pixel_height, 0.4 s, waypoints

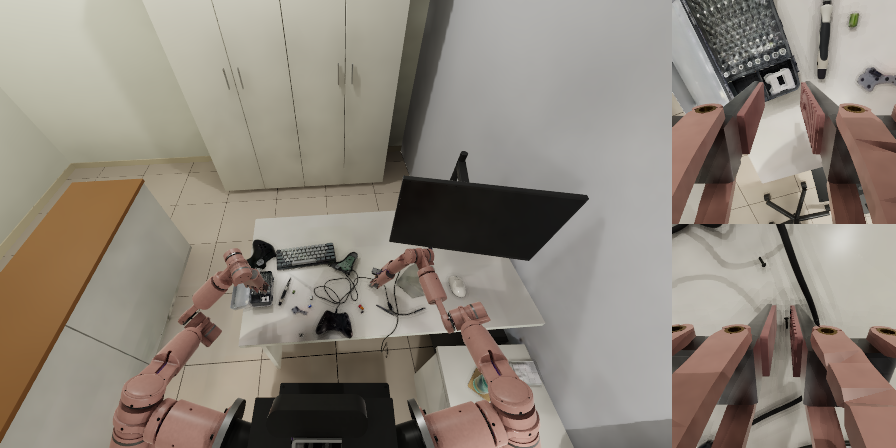R 154 1185 617, -33 93 14, 41 1 91, 10. L -330 1070 529, 3 99 12, 97 0 -26, 28. Camera 1205, -1 77 64, 100 1 0

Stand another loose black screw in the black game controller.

R371283017500500500502 L261291135500500500501
